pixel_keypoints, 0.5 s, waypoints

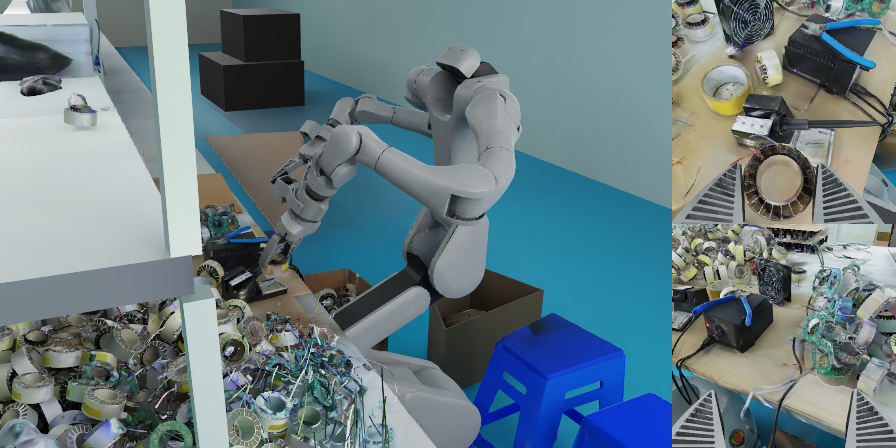R -151 -121 2266, -57 74 -36, -72 -23 66, 119. L -149 83 1765, -43 64 63, 65 -26 71, 66. Camera 816, 0 -94 -34

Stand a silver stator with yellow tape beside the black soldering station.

R474402500466449501438436499 L461446554450488547432499553
